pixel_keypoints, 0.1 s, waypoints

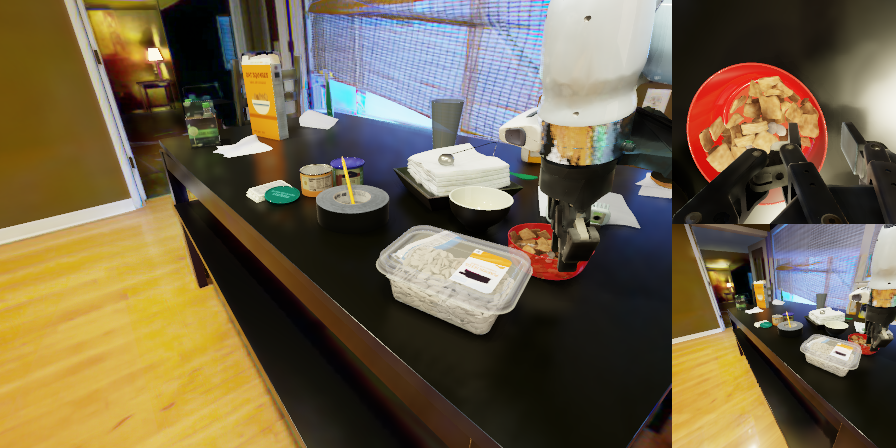R 327 43 503, 27 78 57, -24 63 -74, 35. Camera 339, -5 -89 -45

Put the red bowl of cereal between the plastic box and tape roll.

R733448510718536504726571510
